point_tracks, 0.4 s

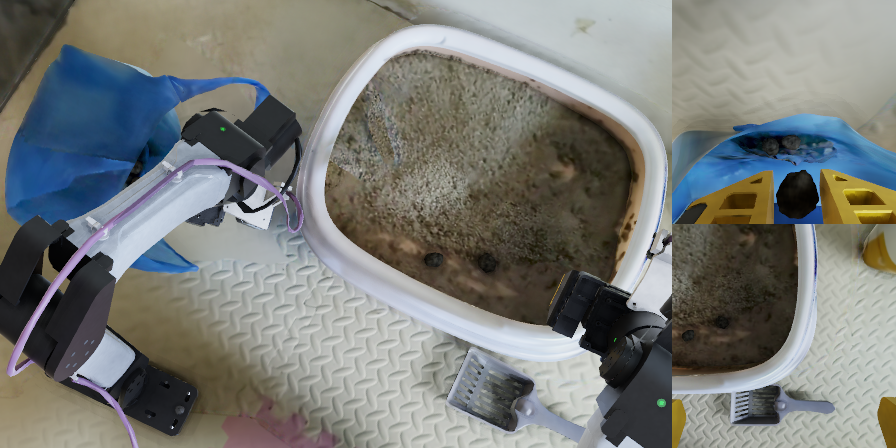R 290 91 838, 18 -17 97, 91 40 -10, 93. L -191 -45 1096, -41 4 91, -25 95 -16, 18. Camera 1136, 0 -26 -97
0: (646.9, 353.1, 0.722)
1: (572.5, 291.9, 0.844)
2: (679.1, 338.1, 0.832)
10: (216.6, 181.7, 0.987)
11: (186.4, 203.3, 1.093)
12: (194.6, 175.7, 1.099)

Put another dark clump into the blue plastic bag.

0: (646.9, 353.3, 0.722)
1: (572.4, 292.0, 0.844)
2: (679.1, 338.2, 0.832)
10: (204.2, 177.4, 1.001)
11: (169.5, 183.1, 1.105)
12: (177.4, 158.8, 1.106)
